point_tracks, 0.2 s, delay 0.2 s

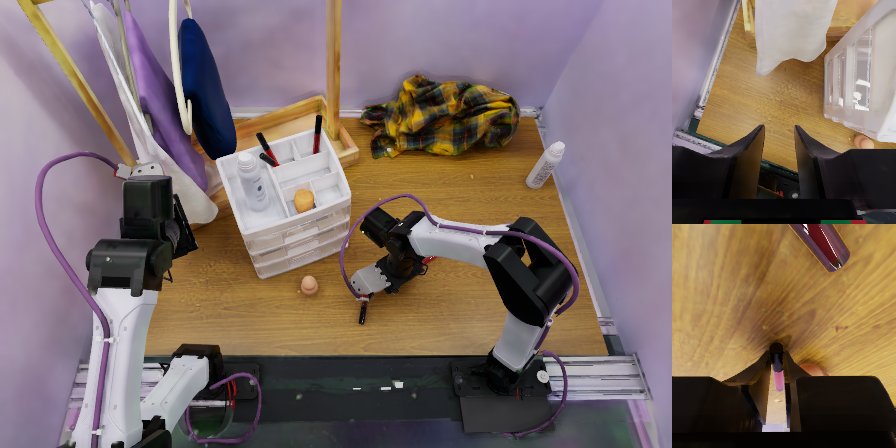R 167 119 1021, 0 48 88, -55 -73 40, 12. L -296 27 784, -27 -22 94, 93 -33 19, 32. Camera 958, 0 -50 -87
0: (414.0, 252.6, 0.915)
1: (410.2, 279.2, 1.014)
2: (401.8, 268.7, 1.027)
10: (167.6, 257.7, 0.671)
11: (188.3, 233.8, 0.789)
12: (160.0, 243.2, 0.779)

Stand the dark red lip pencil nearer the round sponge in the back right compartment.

0: (419.6, 242.8, 0.874)
1: (410.3, 271.3, 0.973)
2: (405.4, 264.2, 0.981)
10: (167.7, 257.8, 0.671)
11: (188.3, 233.8, 0.789)
12: (160.3, 243.3, 0.779)
